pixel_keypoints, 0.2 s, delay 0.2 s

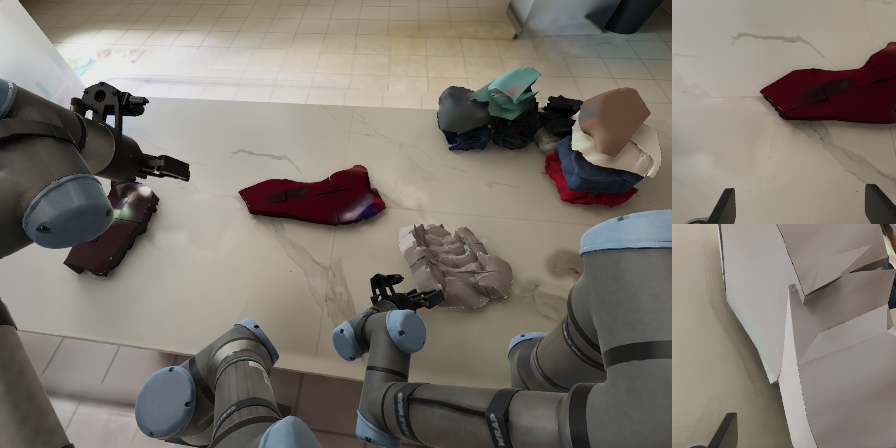R 252 179 838, 74 -21 63, 59 -25 -77, 86. L -334 -97 616, 11 8 99, 99 8 -12, 87. Camera 875, -4 -54 -84

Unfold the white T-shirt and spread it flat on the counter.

R562628498573604502607599495 L285402500357430501309425500
